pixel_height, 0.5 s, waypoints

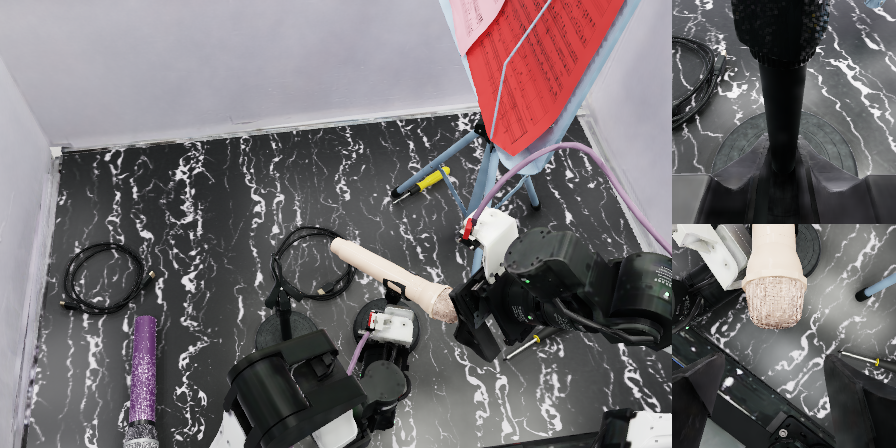R 189 731 366, -50 72 47, 70 2 72, 70. L 93 940 461, 18 6 98, 98 1 -19, 16. Camera 991, 0 82 57, 100 -1 0

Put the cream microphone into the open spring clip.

R477313261502496499501 L387324047499500501484
